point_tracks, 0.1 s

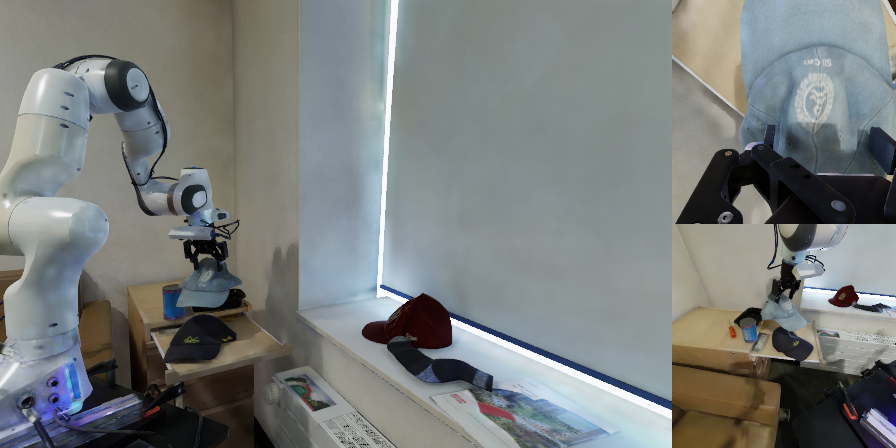R -430 155 1348, 2 95 31, -98 -3 18, 79. Camera 516, 2 -99 -11
0: (204.0, 236.5, 1.311)
1: (222.2, 270.7, 1.339)
2: (195.1, 269.1, 1.357)

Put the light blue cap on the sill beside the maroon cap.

0: (216.0, 238.3, 1.296)
1: (229.1, 272.5, 1.327)
2: (213.6, 271.1, 1.343)
